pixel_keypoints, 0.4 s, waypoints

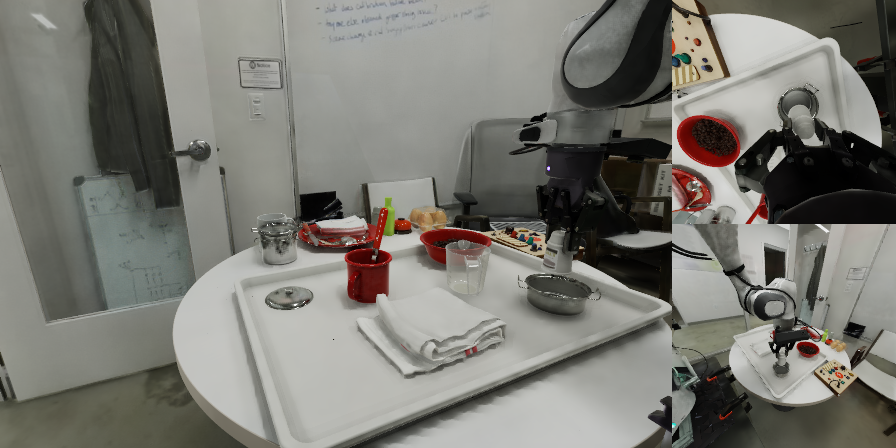R 385 32 574, 4 96 27, 4 27 -96, 38. Camera 319, -3 -96 -26

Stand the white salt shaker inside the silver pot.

R736425504721526471729532535
